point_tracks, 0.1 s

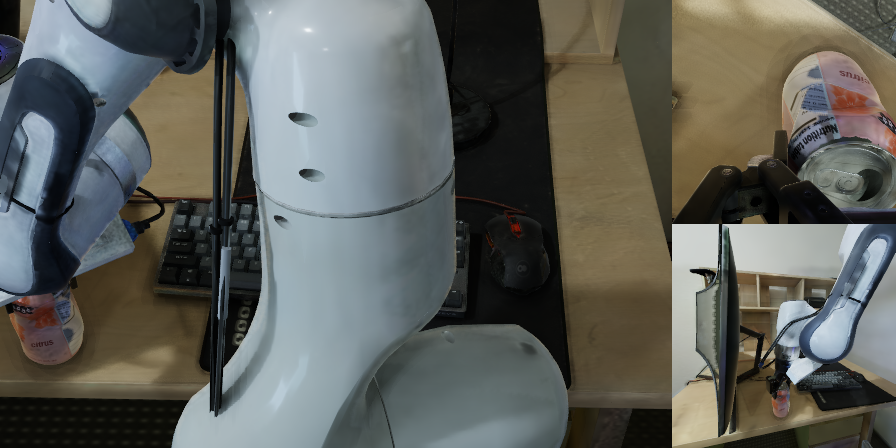R -313 71 1183, -8 59 81, -87 35 -34, 65. Camera 985, 0 -70 -71
0: (22.9, 224.4, 1.086)
1: (77.8, 276.4, 1.198)
2: (0.1, 306.6, 1.168)

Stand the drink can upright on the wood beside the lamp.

0: (23.4, 223.4, 1.085)
1: (78.2, 275.8, 1.196)
2: (0.8, 305.8, 1.167)
